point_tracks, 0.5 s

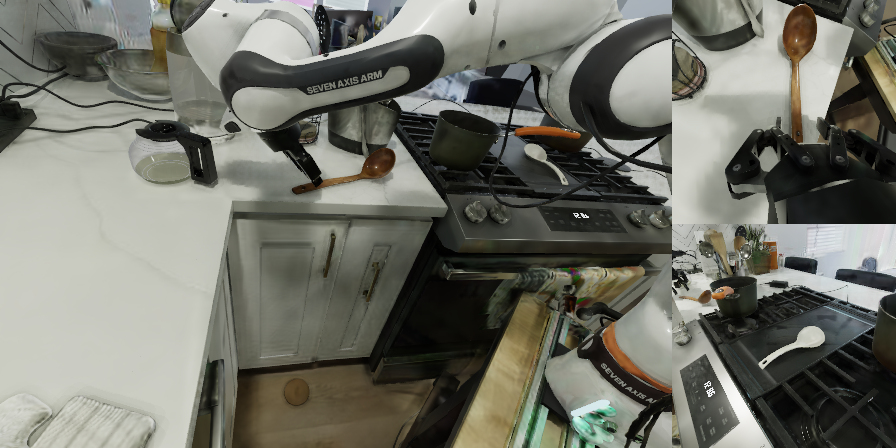R -58 -111 665, 36 49 79, 54 59 -60, 61. Camera 380, 16 -76 -63
0: (283.2, 135.6, 0.570)
1: (301.5, 166.1, 0.690)
2: (319.2, 183.6, 0.641)

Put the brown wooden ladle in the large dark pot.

0: (286.5, 149.3, 0.589)
1: (308.4, 181.7, 0.694)
2: (315.0, 188.7, 0.675)
